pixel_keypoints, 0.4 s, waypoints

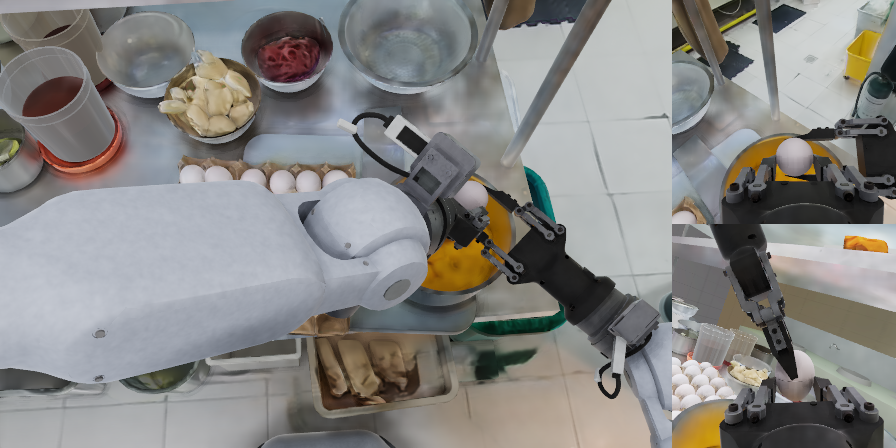R 170 -31 690, -70 -66 28, 67 -74 -10, 40. L 163 -30 673, 49 -15 86, 69 66 -28, 41. Camera 865, 0 -39 -92

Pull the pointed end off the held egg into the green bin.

R709561506628473503639456509 L598482494637471504624456487
